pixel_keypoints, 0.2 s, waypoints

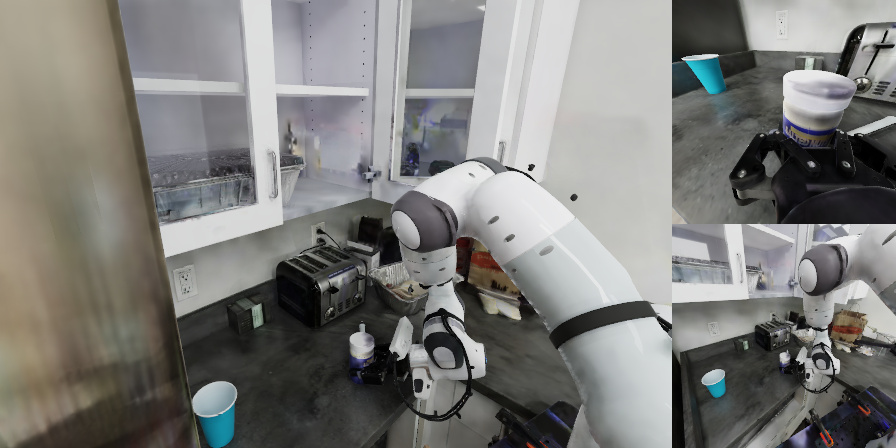R 56 395 953, -88 20 43, 36 -29 88, 68. Camera 738, 0 -94 -34

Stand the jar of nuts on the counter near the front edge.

R562707502515727494527689511
